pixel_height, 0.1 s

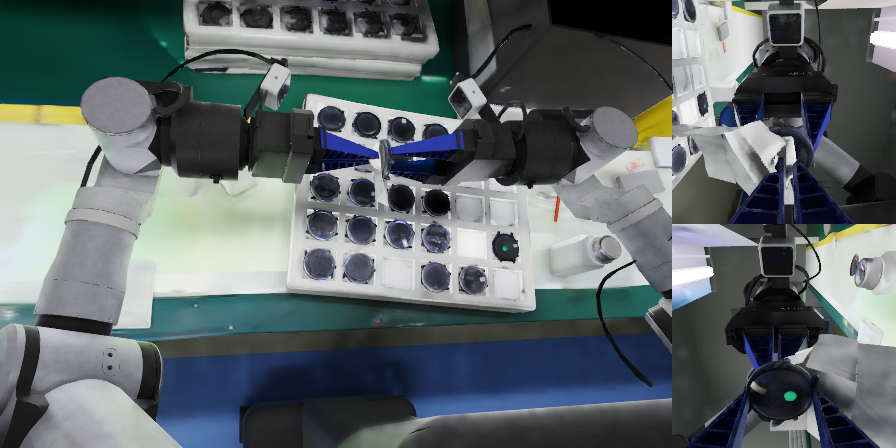R 171 496 241, -100 -1 -5, -1 100 0, 48. L 140 490 239, 100 1 6, 1 -100 1, 8. Camera 739, 19 94 28, 98 -19 0

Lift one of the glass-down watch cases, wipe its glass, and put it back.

R390161237500500499484 L375155257501501498492
